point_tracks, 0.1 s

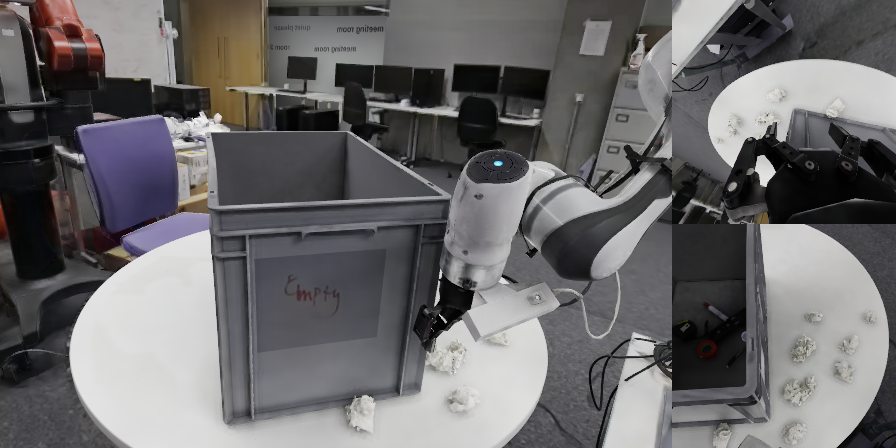R 193 195 749, 0 78 62, -91 25 -32, 87. Camera 649, 5 -93 -37
0: (463.8, 290.9, 0.675)
1: (477.1, 329.8, 0.766)
2: (423.9, 351.3, 0.732)

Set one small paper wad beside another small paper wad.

0: (439.0, 307.8, 0.679)
1: (456.8, 346.2, 0.768)
2: (401.3, 366.2, 0.737)
